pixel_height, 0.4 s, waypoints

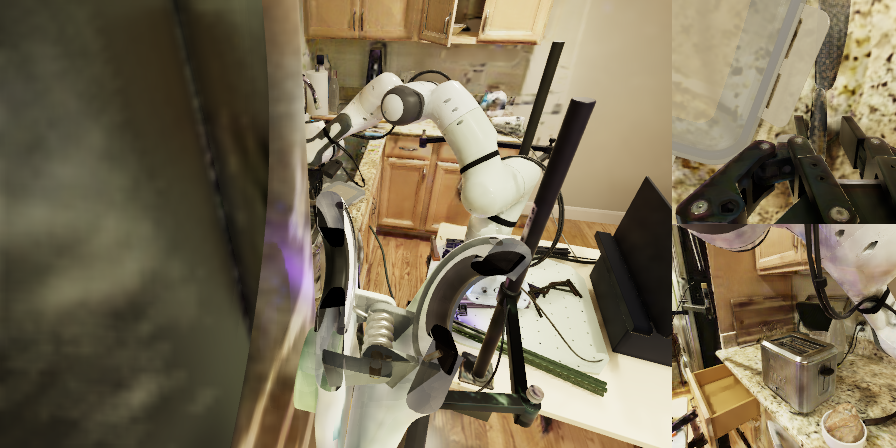R -87 746 1239, 0 100 -4, -31 -3 -95, 31. Camera 759, 0 57 82, 100 0 0

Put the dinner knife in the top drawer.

R315202011504501500469
